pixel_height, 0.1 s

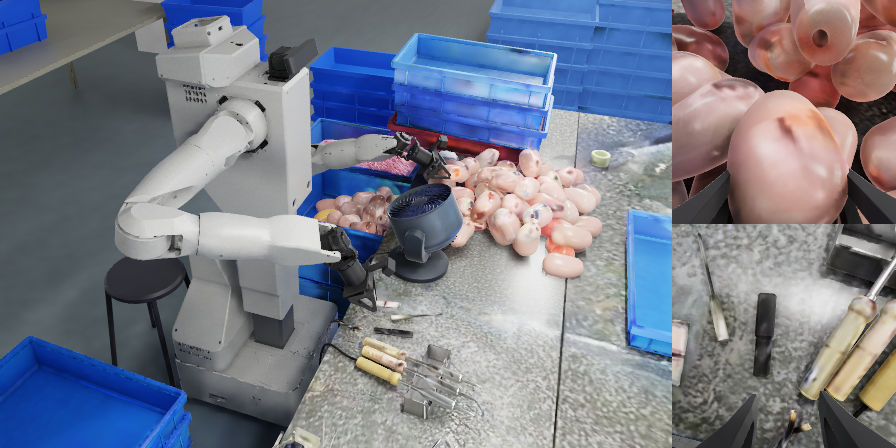R 94 1038 1159, 49 87 -5, -10 0 -99, 38. L 392 1055 1862, 85 53 -1, -2 1 -100, 58. Camera 1166, 0 56 83, 100 0 0

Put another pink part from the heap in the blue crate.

R372303127500500501501 L447164143499498495467
